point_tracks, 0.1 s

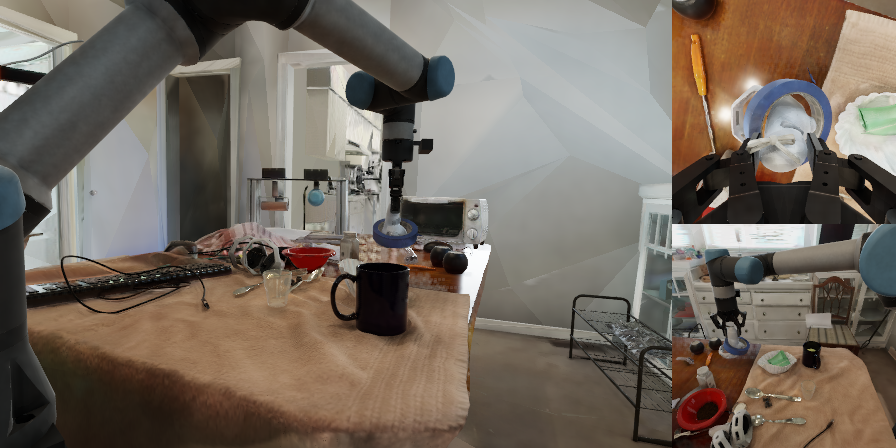R 144 -44 893, -3 100 8, -14 8 -99, 40. Camera 205, 3 -100 -9
0: (397.3, 156.1, 0.883)
1: (394.7, 205.5, 0.922)
2: (395.3, 206.2, 0.863)

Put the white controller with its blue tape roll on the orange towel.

0: (385.3, 154.8, 0.870)
1: (383.6, 205.3, 0.890)
2: (382.6, 205.5, 0.870)
